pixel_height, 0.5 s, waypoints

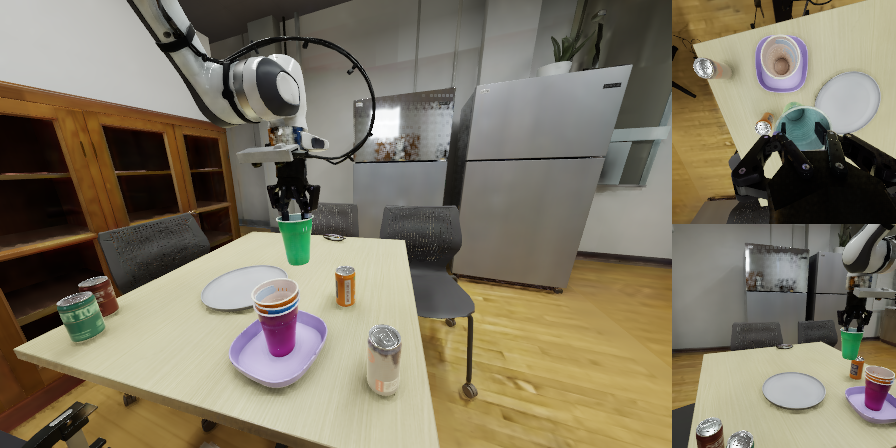R -105 138 515, 0 100 -1, -91 1 42, 54. Camera 388, -1 27 96, 100 3 0

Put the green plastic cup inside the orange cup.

R277217290500499501500
